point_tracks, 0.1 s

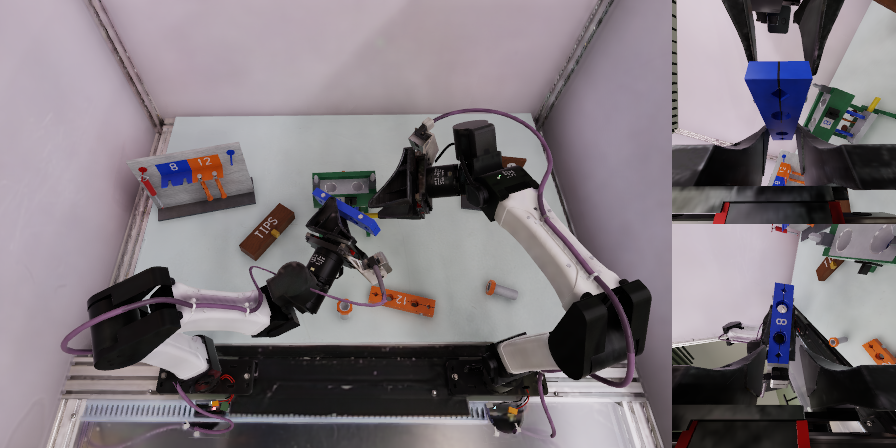R 82 -34 786, -92 7 38, 38 32 87, 53. L 3 -28 815, 47 -84 28, 36 47 80, 38. Camera 960, -1 -51 -86
0: (446.5, 199.7, 0.741)
1: (374.3, 198.0, 0.754)
2: (385.7, 212.2, 0.817)
10: (306.8, 263.6, 0.781)
11: (342.6, 216.9, 0.838)
12: (331.7, 201.8, 0.792)

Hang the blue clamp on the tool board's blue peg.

0: (452.4, 204.7, 0.753)
1: (381.3, 202.3, 0.768)
2: (392.5, 208.1, 0.834)
10: (296.3, 265.1, 0.798)
11: (323.3, 211.8, 0.840)
12: (317.7, 206.9, 0.826)
